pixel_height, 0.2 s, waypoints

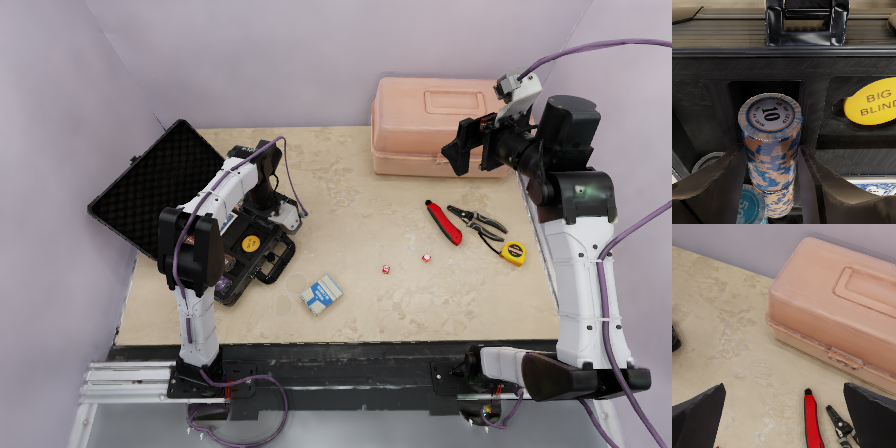R 241 530 461, -40 37 84, 90 0 43, 90. L -220 859 495, 0 100 -2, -50 -2 -86, 39. Camera 925, -1 88 47, 100 1 0

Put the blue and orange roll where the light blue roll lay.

R468140395500500500500 L259214065500499500517
